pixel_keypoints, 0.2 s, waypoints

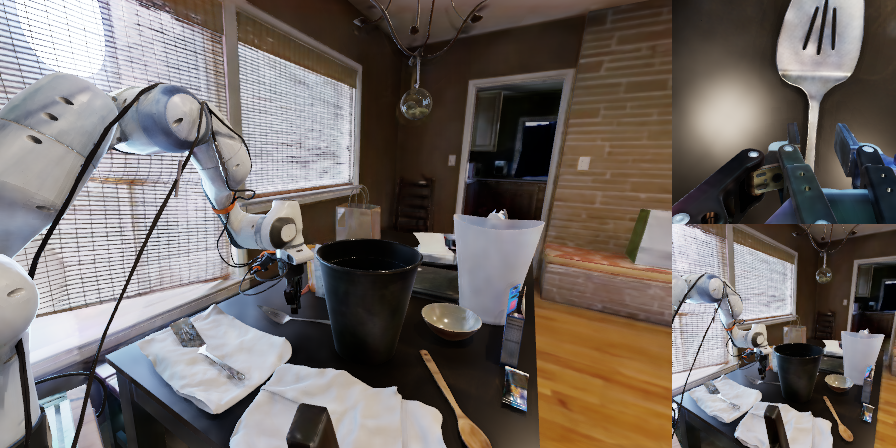R -128 266 954, 6 98 20, 12 -21 97, 32. Camera 510, 1 -98 -21

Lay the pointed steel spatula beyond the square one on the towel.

R457572502459629507462620497
